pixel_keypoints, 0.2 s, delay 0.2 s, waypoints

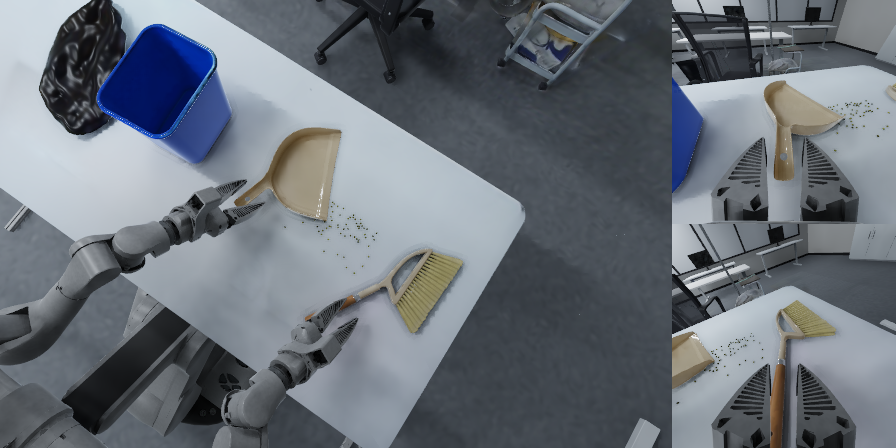R 26 214 1022, 56 -37 74, 50 87 6, 47. L -218 -75 1084, 57 -38 73, 66 74 -13, 67. Camera 1104, 0 -18 -98

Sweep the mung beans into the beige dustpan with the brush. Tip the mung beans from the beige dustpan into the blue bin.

R478656527509602513522643501 L381481500429476499405436500
